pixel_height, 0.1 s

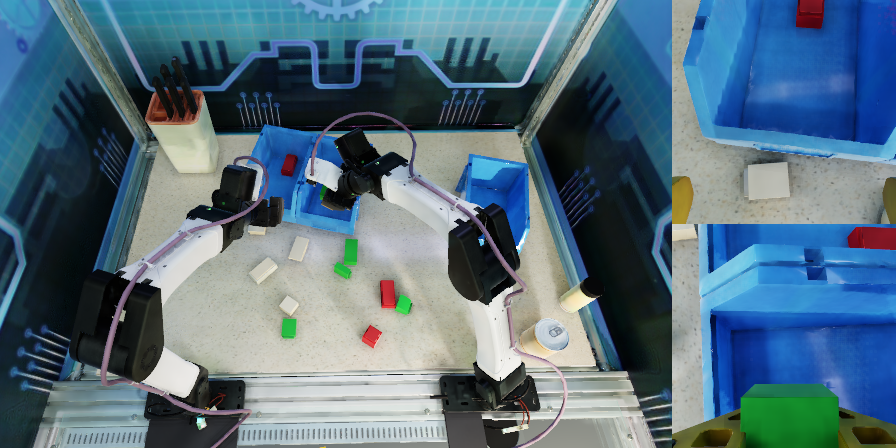R -11 792 558, -48 81 34, 29 -22 93, 31. L -182 781 519, 7 73 68, 99 1 -11, 84. Camera 918, 0 86 51, 100 -1 0

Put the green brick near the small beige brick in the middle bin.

R332176135505514503469 L252217118503495498501
